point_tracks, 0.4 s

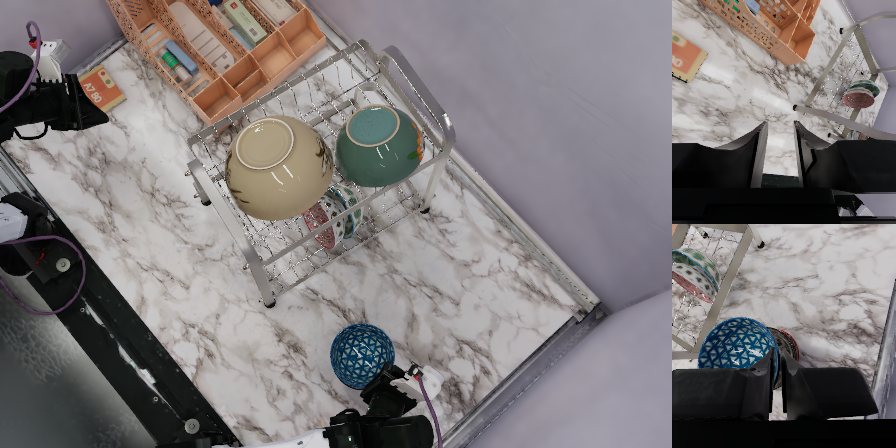R 99 261 1390, 33 -63 70, 81 57 13, 5. L -453 -207 1450, 60 -28 75, 80 14 -59, 35. Camera 1592, 0 -25 -97
0: (370.5, 422.1, 1.306)
1: (384.9, 364.4, 1.388)
2: (396.2, 372.1, 1.391)
10: (39.1, 126.1, 1.361)
11: (104.8, 114.9, 1.434)
12: (87.0, 113.5, 1.466)

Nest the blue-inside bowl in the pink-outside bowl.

0: (369.2, 421.0, 1.349)
1: (387.6, 366.2, 1.430)
2: (396.5, 372.1, 1.431)
10: (39.2, 126.0, 1.360)
11: (105.0, 114.9, 1.434)
12: (87.0, 113.4, 1.466)
